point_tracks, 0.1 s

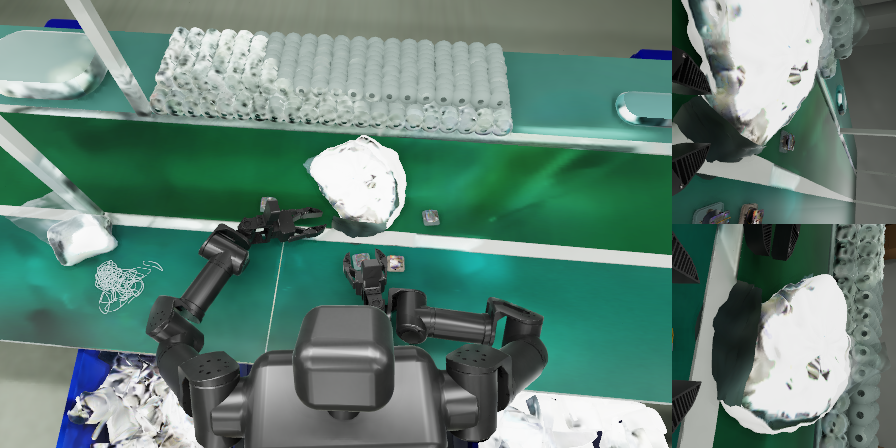R 79 87 1221, -12 -63 77, 99 -12 5, 76. L -46 -10 1275, 92 -14 36, 29 85 -43, 41. Camera 1196, -1 -45 -89
0: (369.5, 282.4, 1.129)
1: (346.4, 254.9, 1.219)
2: (378.0, 250.9, 1.224)
10: (284.1, 226.1, 1.233)
11: (324.0, 229.1, 1.262)
12: (318.6, 212.6, 1.289)

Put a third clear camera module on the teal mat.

0: (369.5, 282.4, 1.129)
1: (346.3, 254.9, 1.219)
2: (378.0, 250.9, 1.224)
10: (271.8, 227.5, 1.198)
11: (314.9, 236.8, 1.220)
12: (305.9, 208.1, 1.264)
